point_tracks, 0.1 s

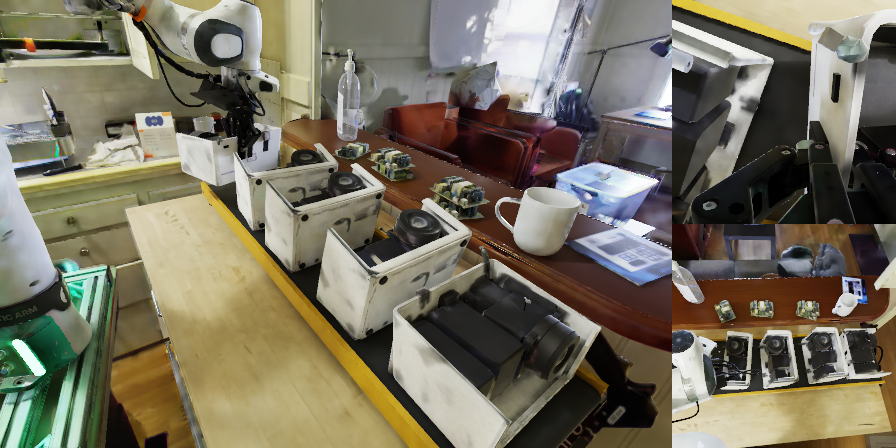R -250 -182 942, -16 83 54, -77 -44 46, 8. Camera 496, 3 -87 -49
0: (240.7, 108.0, 0.878)
1: (243.5, 156.1, 0.936)
2: (236.5, 152.2, 0.949)

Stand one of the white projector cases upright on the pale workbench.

0: (229.6, 104.4, 0.875)
1: (231.2, 151.9, 0.936)
2: (224.4, 149.7, 0.939)
